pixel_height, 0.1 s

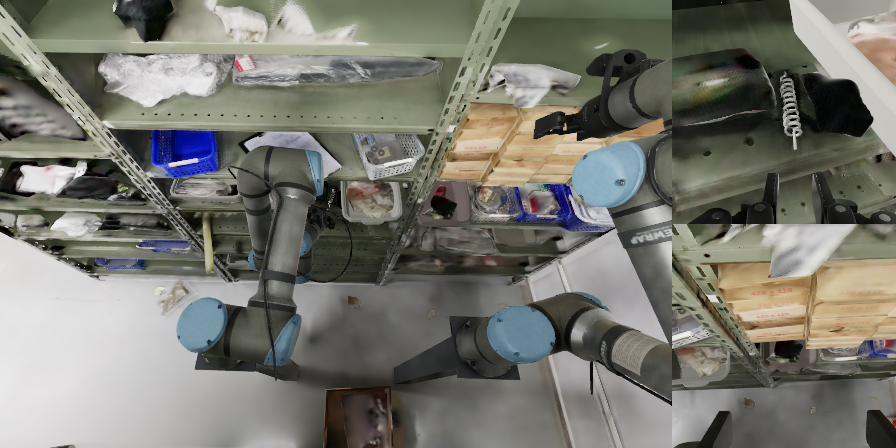R 471 524 498, 1 88 48, 100 2 -5, 88. L -54 1159 670, 25 62 74, 95 0 -32, 26. Camera 1442, 0 88 48, 100 1 0

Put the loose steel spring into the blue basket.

L325212281500501501499
